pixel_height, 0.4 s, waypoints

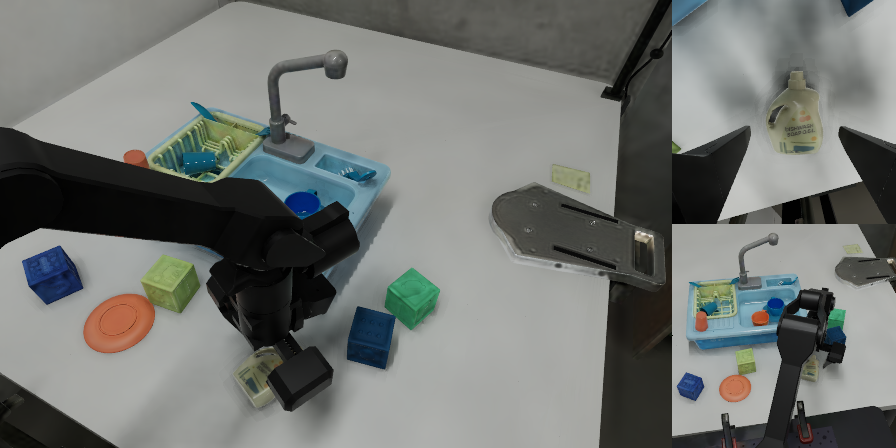R -78 520 251, -7 100 -2, 60 2 -80, 82. Camera 569, 1 73 68, 100 -2 0

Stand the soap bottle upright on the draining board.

R267372017500499500499
